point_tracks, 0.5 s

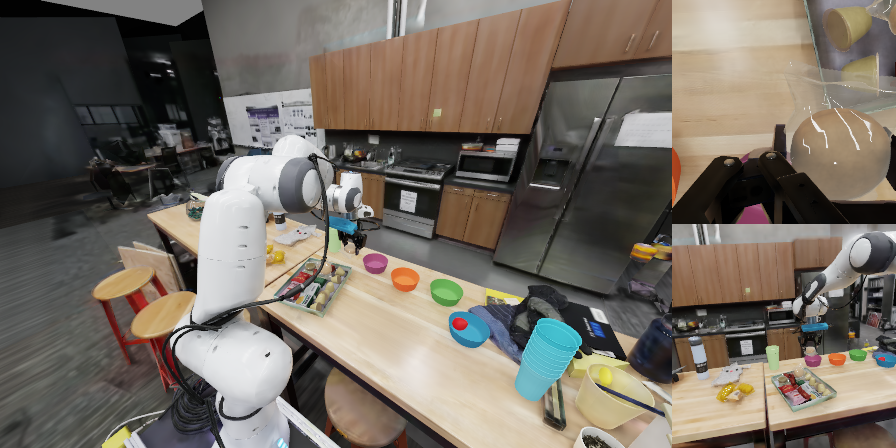R 68 116 1005, 3 91 42, -75 -26 61, 59. Camera 701, -5 -90 -44
0: (351.4, 225.8, 0.955)
1: (358.9, 253.8, 0.981)
2: (344.5, 247.8, 1.030)

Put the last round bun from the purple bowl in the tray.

0: (329.2, 233.7, 0.898)
1: (335.0, 260.7, 0.941)
2: (327.2, 257.9, 0.962)
